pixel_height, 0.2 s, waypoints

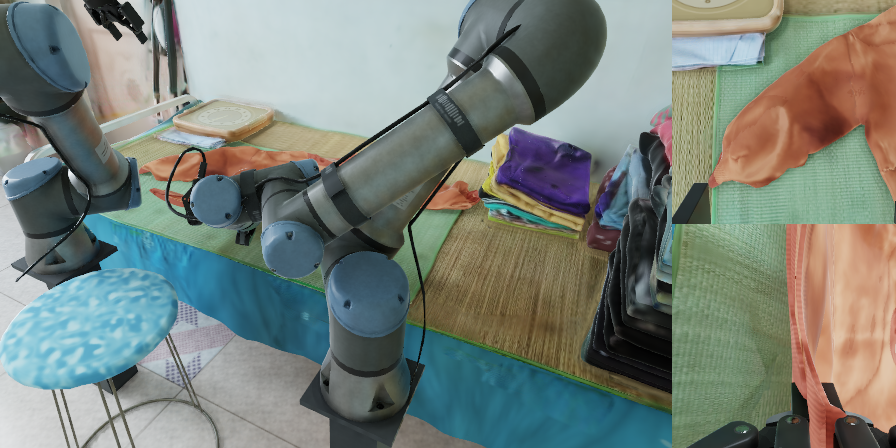R -172 495 805, 0 58 81, 19 -80 57, 9. L -521 216 1206, 23 87 43, 88 0 -48, 88. Camera 638, 0 54 84, 100 0 0

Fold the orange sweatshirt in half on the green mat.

R256208159495500501491
